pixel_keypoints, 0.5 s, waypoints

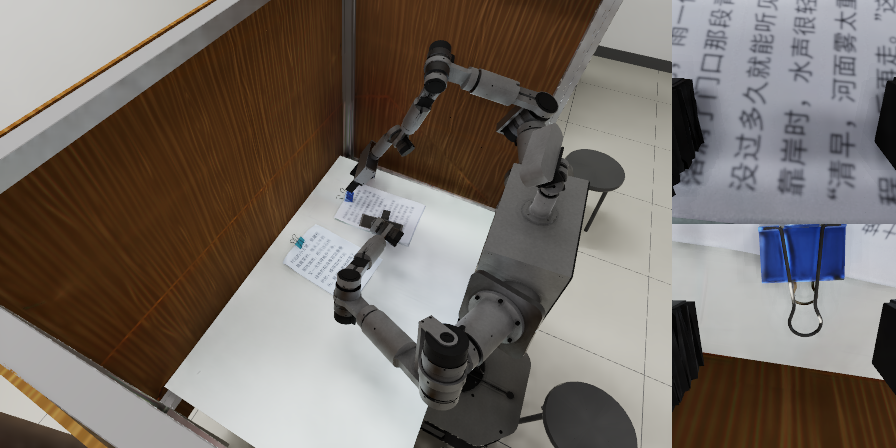R 63 -165 1517, -43 46 77, -21 78 -58, 72. L 184 5 1479, 21 0 98, 94 27 -20, 72. Camera 1207, 0 -60 -80

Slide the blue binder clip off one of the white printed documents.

R532409500 L546501502562507501538496502
